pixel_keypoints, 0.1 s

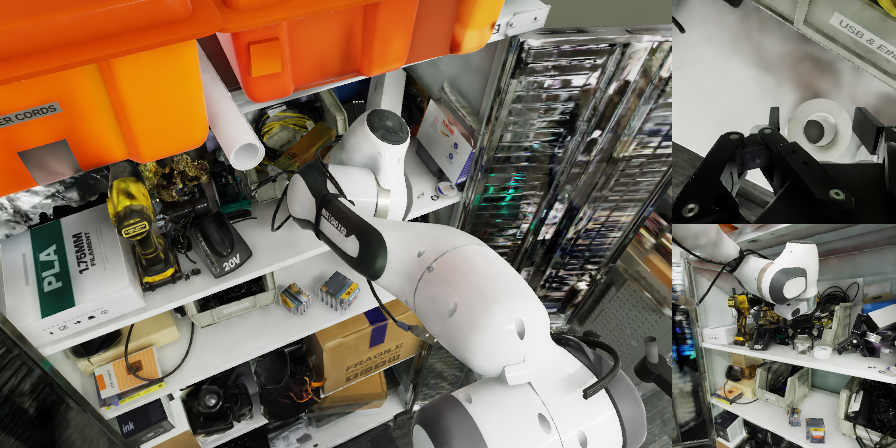R -47 -23 1058, -36 35 87, 60 -62 50, 63. Camera 1150, 1 -63 -78

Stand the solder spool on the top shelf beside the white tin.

R508439468470499468498457473
